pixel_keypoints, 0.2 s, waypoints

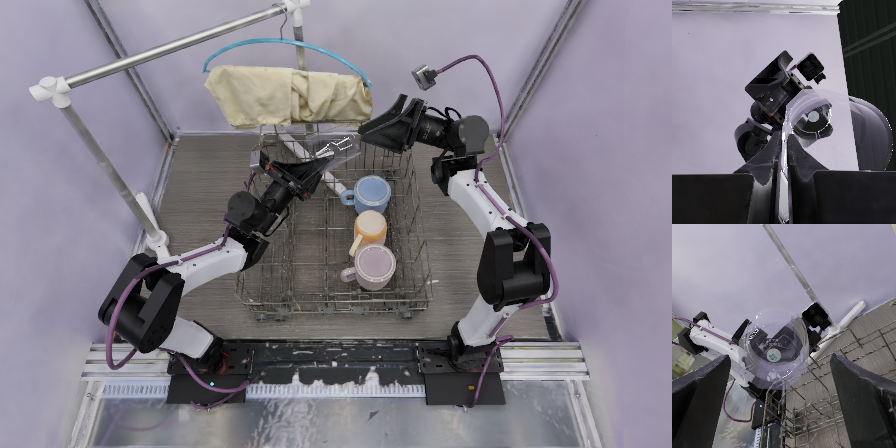R 62 -185 735, -96 -23 -14, -3 -40 91, 86. L -32 -130 783, 60 -80 7, -33 -33 -89, 6. Camera 970, -1 -50 -87

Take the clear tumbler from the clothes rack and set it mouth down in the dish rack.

R586386497534370492528355499 L451475503484406509487413502
